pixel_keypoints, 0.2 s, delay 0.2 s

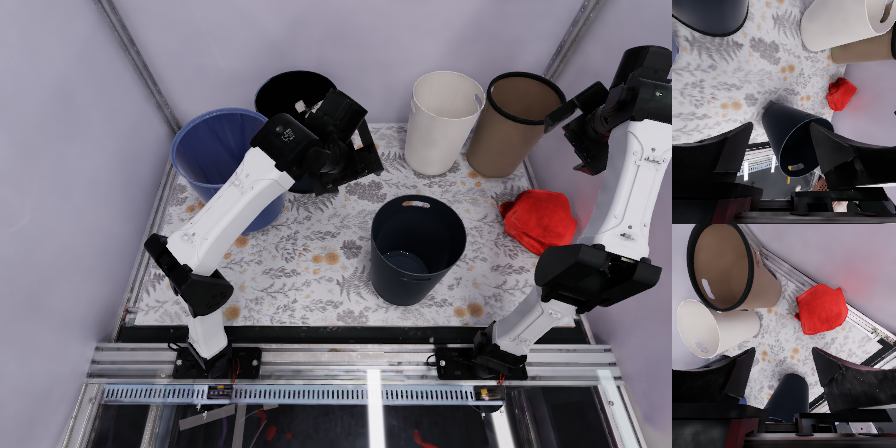R 476 -160 705, 34 -7 94, 55 82 -14, 90. L 38 -96 699, 31 -10 95, 89 -33 -32, 90. Camera 858, -2 -51 -86

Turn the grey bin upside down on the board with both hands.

R750400479701381486726457497 L492418563541410541498456547
